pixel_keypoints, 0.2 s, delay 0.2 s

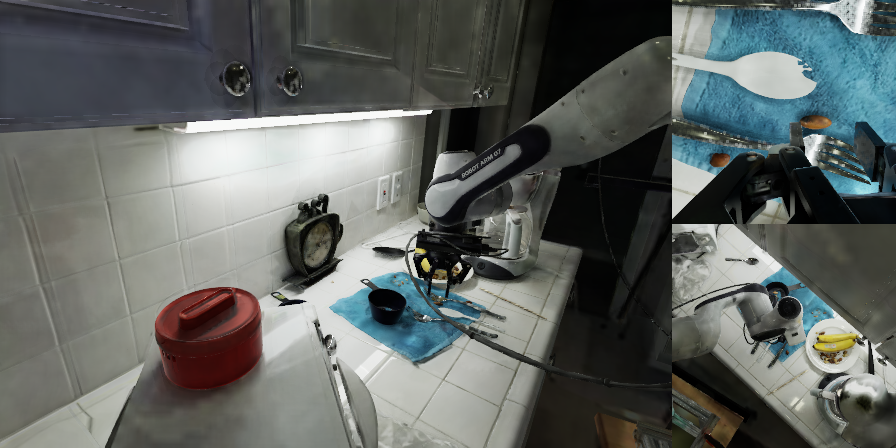R 255 167 913, -2 94 34, -96 -11 27, 35. Camera 506, 2 -94 -34

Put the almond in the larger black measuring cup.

R610535496617604496591598498
